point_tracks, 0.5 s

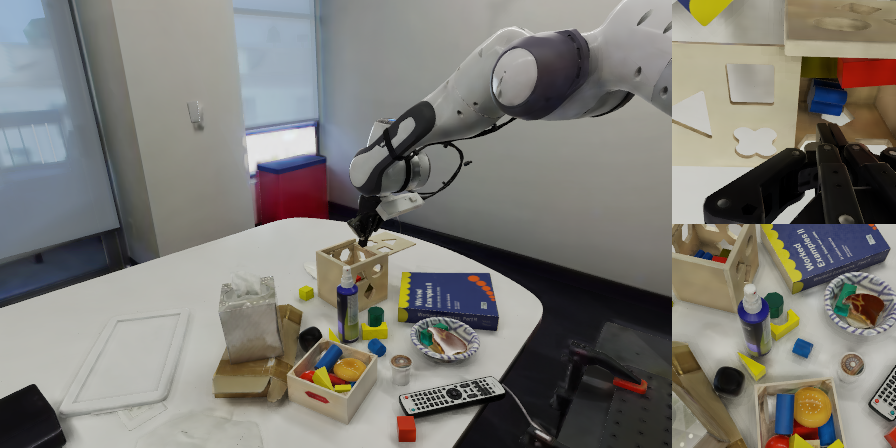R 74 49 1118, -15 82 56, -77 26 -59, 4. Camera 610, -3 -93 -36
0: (371.9, 204.6, 1.051)
1: (366.4, 240.6, 1.125)
2: (360.1, 243.1, 1.111)

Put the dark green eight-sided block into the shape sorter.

0: (392.9, 217.0, 0.938)
1: (382.8, 252.7, 1.025)
2: (369.9, 262.5, 0.976)
